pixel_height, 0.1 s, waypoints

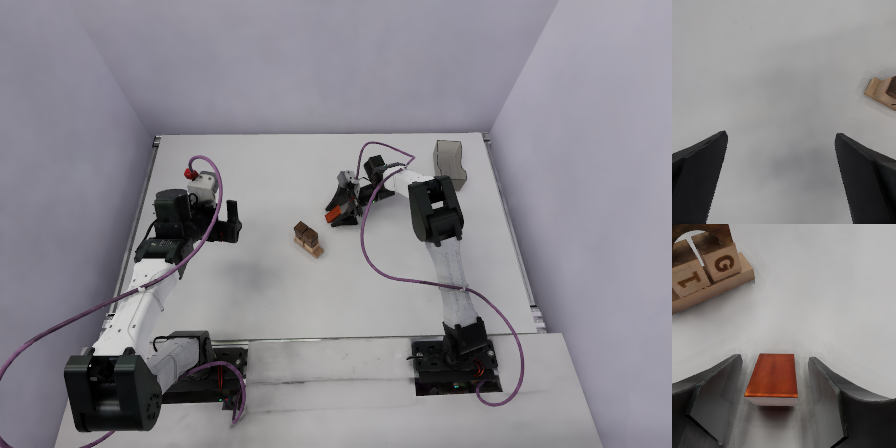R 12 933 579, -93 21 -30, -30 1 95, 55. L -263 784 466, 22 57 79, 97 -8 -21, 91. Camera 952, 2 86 51, 100 -3 0

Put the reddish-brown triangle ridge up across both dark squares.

R333215020498501504501 L221221168500500500500
